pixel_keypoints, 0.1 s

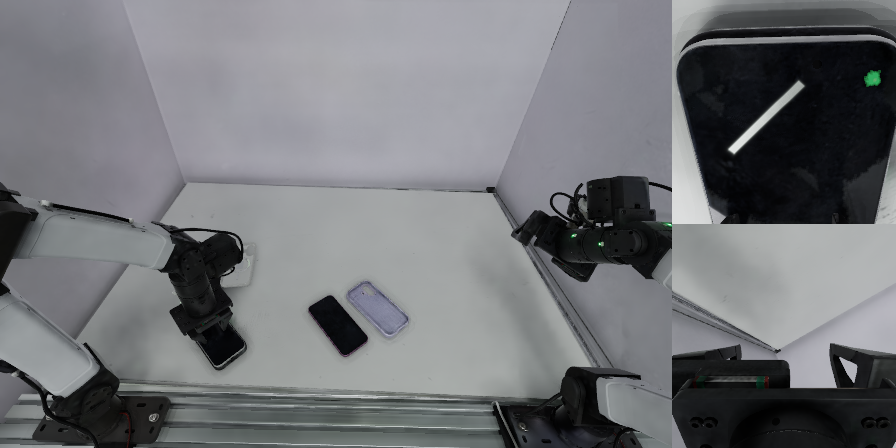R 409 47 650, -4 9 100, -83 -55 2, 99. L -263 229 682, 0 78 63, 74 -42 53, 41. Camera 652, 2 -76 -65

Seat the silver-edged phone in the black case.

R749533500726559500676510500 L366615525391654522368677527
